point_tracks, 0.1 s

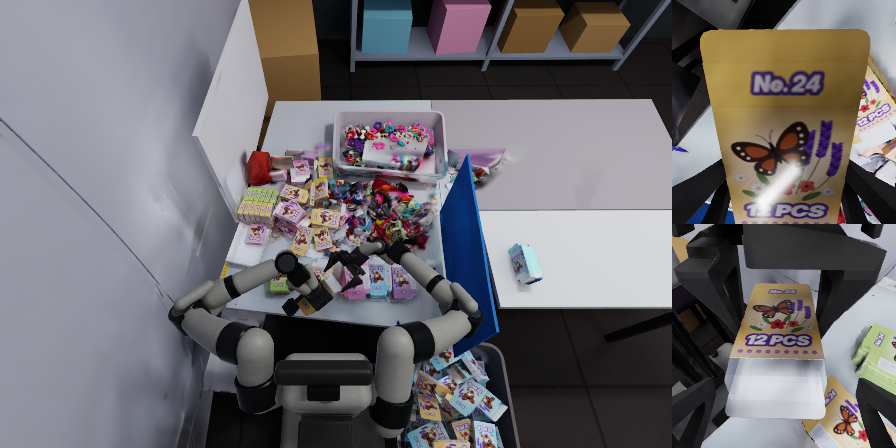R -4 187 1173, -71 70 12, -61 -68 39, 89. L -55 236 1166, 19 37 91, -60 -69 41, 64. Camera 1300, -1 -50 -86
0: (360.3, 255.0, 1.159)
1: (344.9, 291.9, 1.151)
2: (325.1, 267.7, 1.194)
10: (310.2, 287.4, 1.057)
11: (312.3, 285.2, 1.183)
12: (327.0, 304.6, 1.149)

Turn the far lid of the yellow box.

0: (358.8, 256.3, 1.158)
1: (343.5, 293.2, 1.152)
2: (323.8, 269.0, 1.195)
10: (310.2, 286.9, 1.057)
11: (313.1, 285.9, 1.181)
12: (326.0, 302.7, 1.152)
